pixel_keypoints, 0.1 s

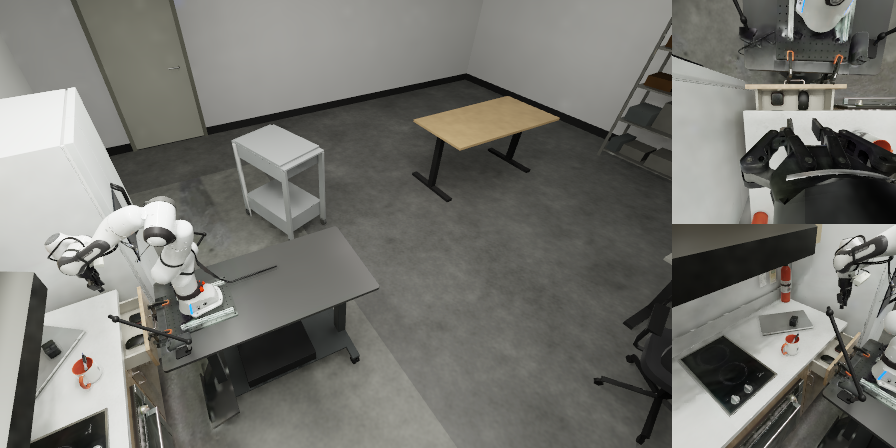R -1131 302 1710, 14 70 70, 47 57 -67, 35. Camera 1584, 0 -76 -65

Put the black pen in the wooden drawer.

R251578499268593499269602505
